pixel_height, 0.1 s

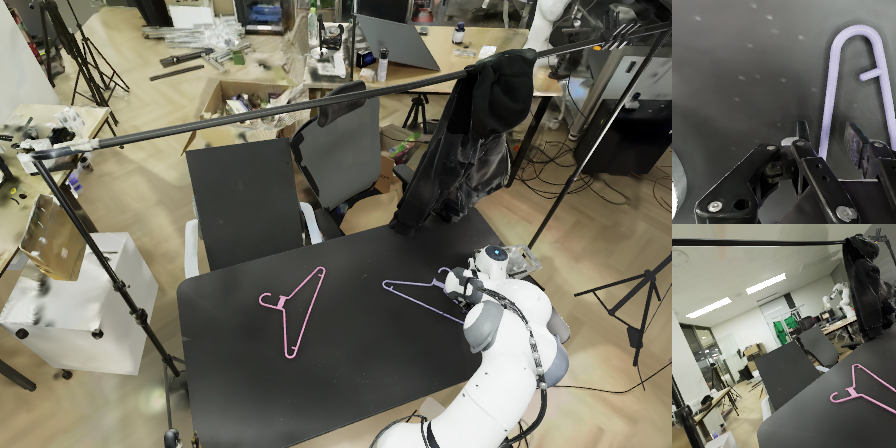R 486 1361 777, -2 100 3, -77 0 -63, 36. Camera 1380, 1 76 65, 100 -1 0

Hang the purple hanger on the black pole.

R467305044500501500510
